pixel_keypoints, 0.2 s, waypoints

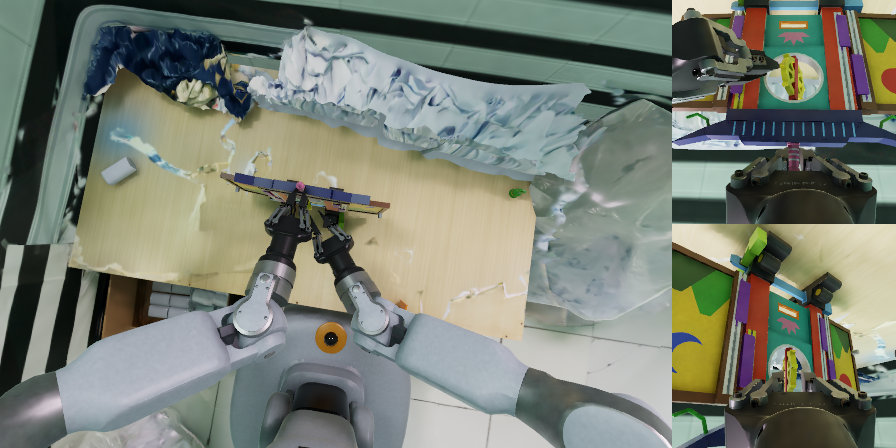R -47 -19 796, -41 -72 55, -88 48 -3, 19. L -73 -71 711, 18 -81 56, -98 -19 3, 14. Camera 987, -1 -6 -100

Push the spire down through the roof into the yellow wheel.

R501547500489481500472495500 L451520499454446499477452499
